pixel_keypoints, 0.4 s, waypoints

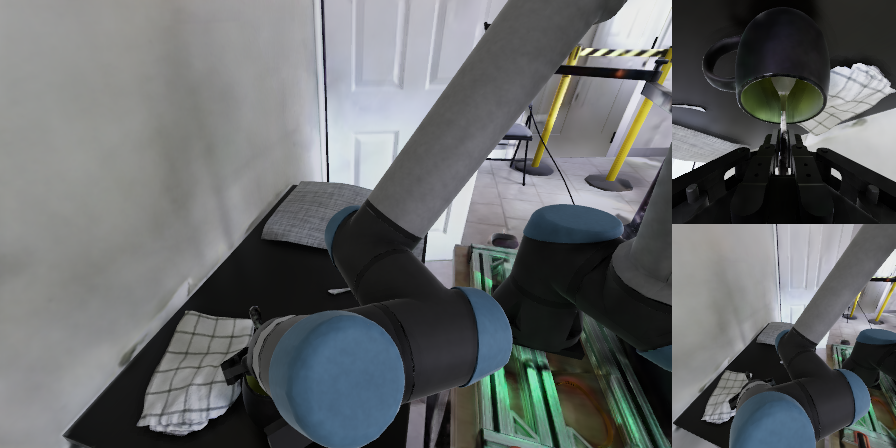R -96 169 458, -35 27 90, -86 30 -42, 8. Camera 533, -3 -84 -54

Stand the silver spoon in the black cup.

R450702511440684505426693512
